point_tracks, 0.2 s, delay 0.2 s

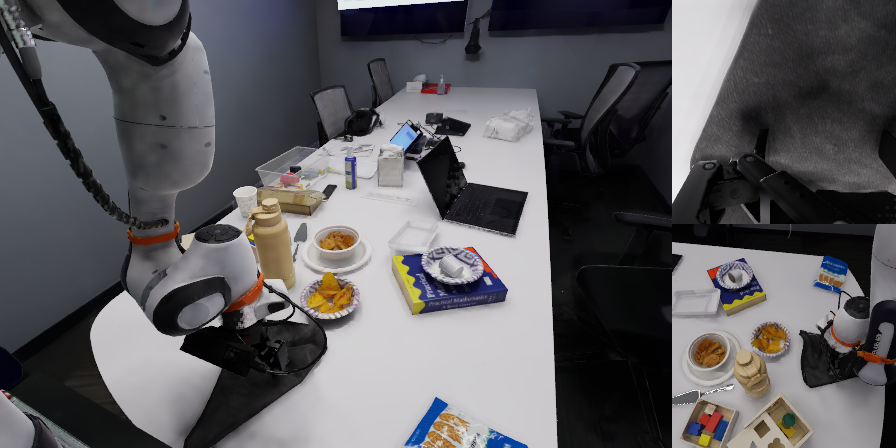R -160 303 693, 6 85 53, -91 -17 39, 80. Camera 620, -6 -85 -52
0: (248.5, 329.1, 0.630)
1: (280.0, 376.3, 0.674)
2: (241.2, 359.9, 0.713)

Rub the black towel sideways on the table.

0: (276.9, 346.2, 0.602)
1: (307.2, 395.3, 0.644)
2: (265.1, 377.3, 0.683)
